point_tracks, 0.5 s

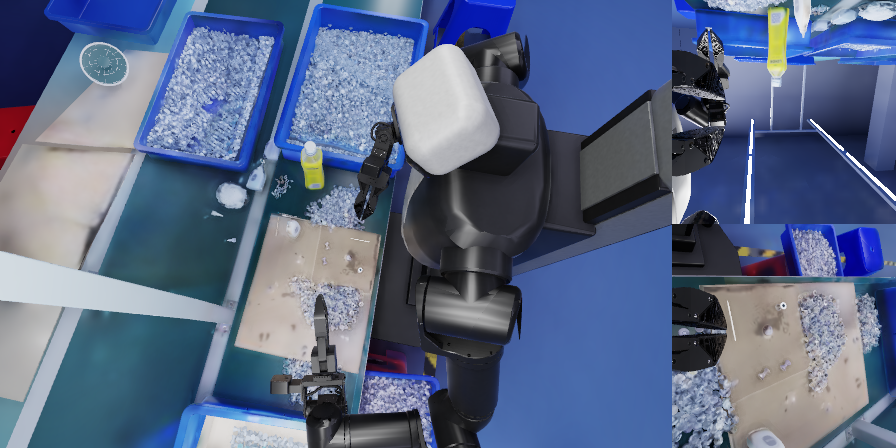R 75 -22 1006, -23 82 52, -93 -35 15, 3. L -38 181 817, -8 -99 7, -4 -7 -100, 27. Camera 1047, 0 -30 -95
0: (373.2, 180.1, 0.944)
1: (365.2, 217.8, 1.004)
2: (358.0, 215.2, 1.008)
10: (323.9, 351.2, 0.808)
11: (319.0, 301.3, 0.793)
12: (320.7, 298.4, 0.841)

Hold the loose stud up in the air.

0: (365.7, 188.2, 0.929)
1: (356.9, 229.7, 0.964)
2: (350.2, 227.5, 0.967)
10: (323.8, 351.1, 0.808)
11: (318.9, 301.3, 0.793)
12: (320.6, 298.3, 0.841)
